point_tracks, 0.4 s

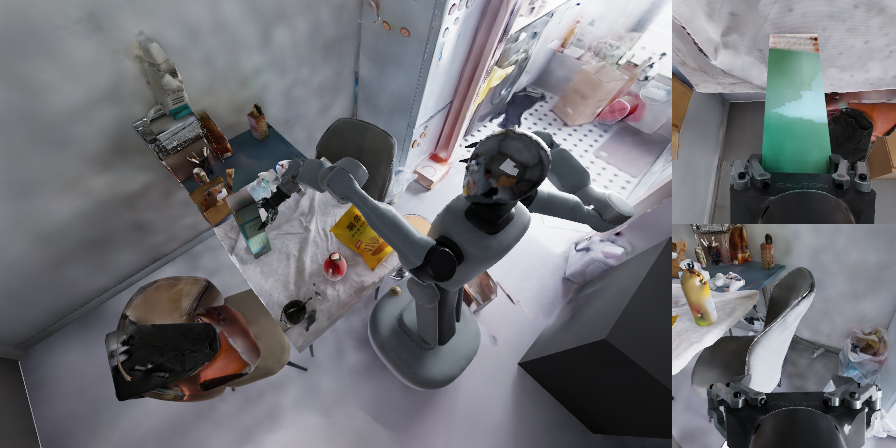R 583 -324 1380, -73 -1 69, 46 -75 48, 101. L -334 2 1203, -69 70 14, 59 67 -45, 72. Camera 1201, 0 -54 -84
0: (489.9, 150.0, 1.298)
1: (458.5, 162.6, 1.351)
2: (465.2, 145.9, 1.409)
10: (273.1, 203.2, 1.186)
11: (258.7, 232.2, 1.182)
12: (248.1, 216.9, 1.223)

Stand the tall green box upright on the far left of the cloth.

10: (273.3, 203.4, 1.188)
11: (260.3, 234.3, 1.178)
12: (247.1, 215.2, 1.230)
